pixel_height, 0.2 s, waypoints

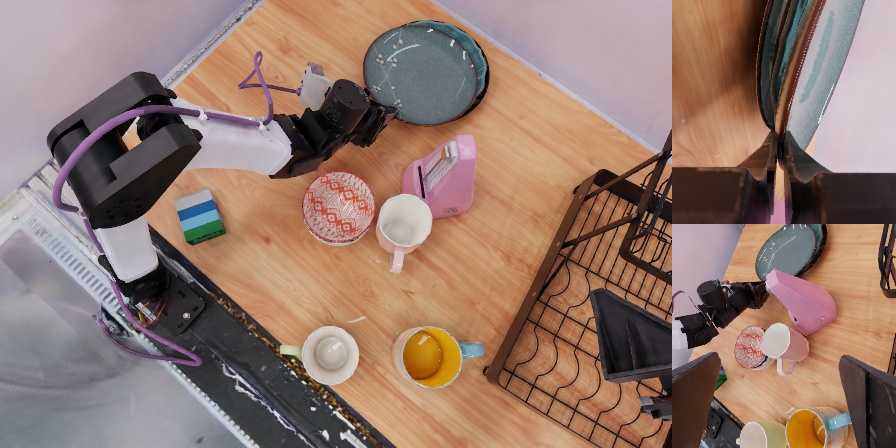R 268 405 23, 0 30 95, 80 58 -18, 86. L 91 700 390, 49 53 69, 35 -85 40, 4. Camera 763, 0 97 25, 100 0 0

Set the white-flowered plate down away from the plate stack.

R636313358500500500500 L395097098506498490496
